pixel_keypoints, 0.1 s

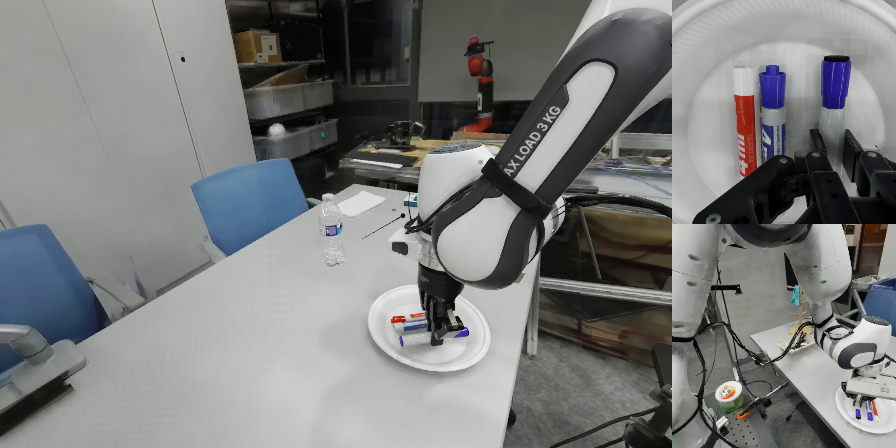R 183 205 563, 7 89 44, 12 43 -89, 18. Camera 469, -7 -89 -44

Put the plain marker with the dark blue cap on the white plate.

R602588501595660486600672515
